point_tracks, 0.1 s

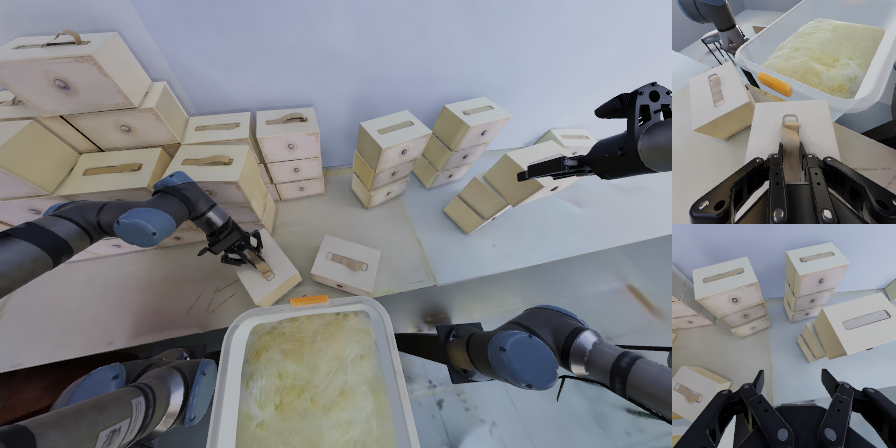R 481 -114 453, -5 1 100, 100 -5 5, 88. L -256 124 617, 44 72 54, -73 63 -25, 26. Camera 765, 2 -50 -87
0: (610.6, 158.6, 0.334)
1: (514.3, 177.4, 0.451)
2: (556.4, 175.7, 0.456)
10: (230.9, 236.6, 0.552)
11: (252.1, 266.4, 0.611)
12: (263.7, 256.9, 0.622)

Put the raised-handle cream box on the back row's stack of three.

10: (228.9, 234.5, 0.542)
11: (254.1, 262.2, 0.604)
12: (259.3, 258.0, 0.609)
